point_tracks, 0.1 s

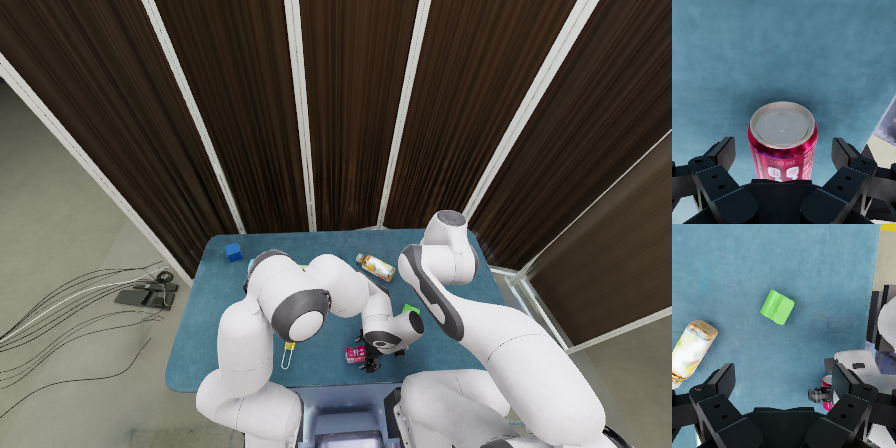R 276 200 909, -2 66 75, 4 75 -66, 85. L 90 488 1022, -46 60 65, 11 77 -63, 85. Camera 1128, 0 -63 -77
0: (428.2, 264.1, 0.818)
1: (414.8, 270.2, 0.943)
2: (422.3, 298.4, 0.874)
10: (377.9, 343.8, 0.943)
11: (362.4, 369.2, 0.989)
12: (357.7, 339.4, 1.055)

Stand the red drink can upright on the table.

10: (377.4, 343.9, 0.946)
11: (361.2, 363.4, 1.004)
12: (358.2, 344.9, 1.045)
